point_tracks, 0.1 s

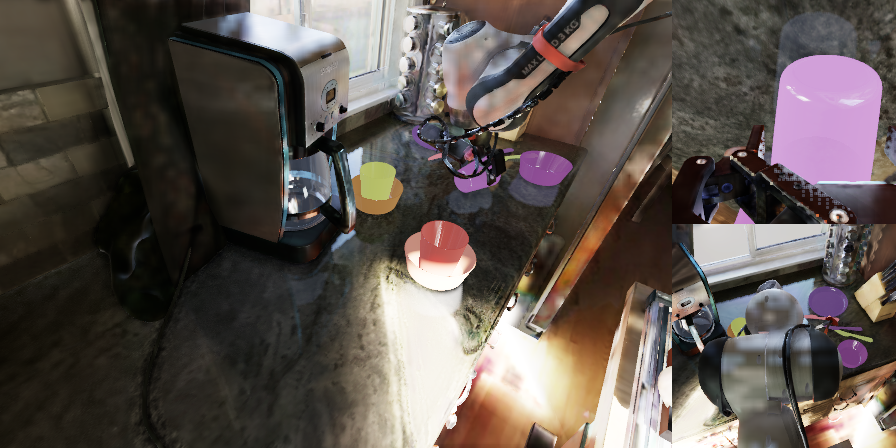R 344 -120 839, 35 63 70, -44 -55 71, 88. Camera 442, 2 -79 -61
0: (474.0, 135.1, 0.755)
1: (494.4, 185.2, 0.800)
2: (462.1, 165.4, 0.877)

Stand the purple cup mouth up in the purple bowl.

0: (485.1, 129.2, 0.759)
1: (495.1, 184.9, 0.800)
2: (462.0, 165.1, 0.876)
